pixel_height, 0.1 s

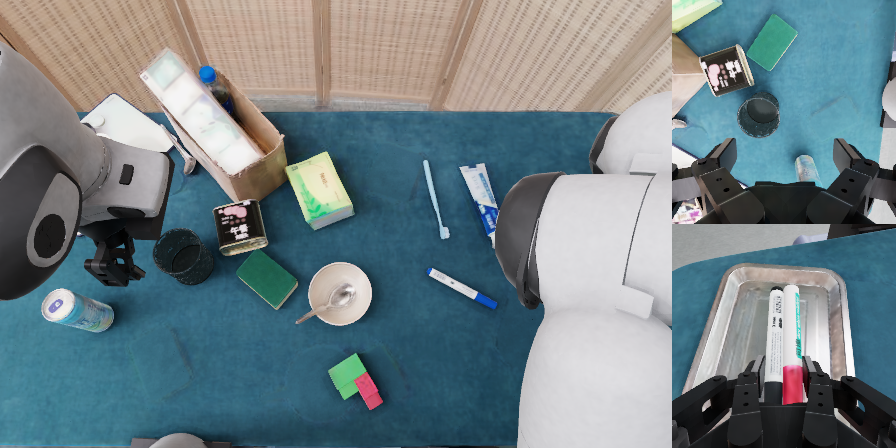R 527 784 167, -16 76 -63, -97 0 24, 33. L -257 548 189, -1 100 -2, -4 -2 -100, 85. Camera 847, 0 93 36, 100 0 0

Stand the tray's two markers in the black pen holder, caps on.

R624298075498499500467
